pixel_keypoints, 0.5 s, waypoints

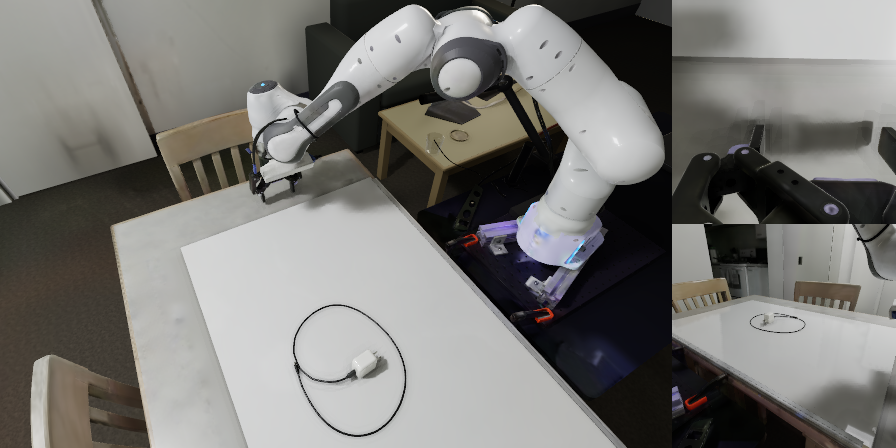R -171 -83 1130, 0 68 73, -88 35 -32, 88. Camera 788, 0 -67 -74

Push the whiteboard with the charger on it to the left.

R441415490460455489430471492
